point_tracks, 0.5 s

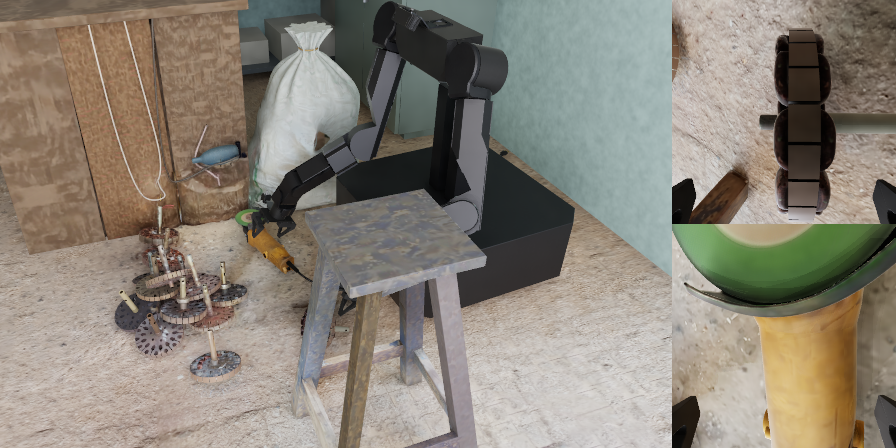R -235 35 2099, -43 75 50, 76 1 64, 99. L -23 240 1721, -46 84 28, 75 20 63, 99. Base. Camera 1298, 0 -83 -56
0: (280.7, 207.5, 2.038)
1: (252.2, 234.4, 2.060)
2: (281.5, 234.2, 2.137)
10: (347.8, 274.7, 1.687)
11: (343.5, 312.1, 1.758)
12: (311.0, 307.1, 1.684)
base: (0.000, 0.000, 0.000)

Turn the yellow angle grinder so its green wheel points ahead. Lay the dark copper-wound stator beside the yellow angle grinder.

0: (281.4, 217.3, 2.057)
1: (253.9, 243.9, 2.082)
2: (281.9, 242.7, 2.157)
10: (344.8, 285.1, 1.700)
11: (337.0, 321.4, 1.760)
12: (313.5, 318.4, 1.707)
base: (0.000, 0.000, -0.001)
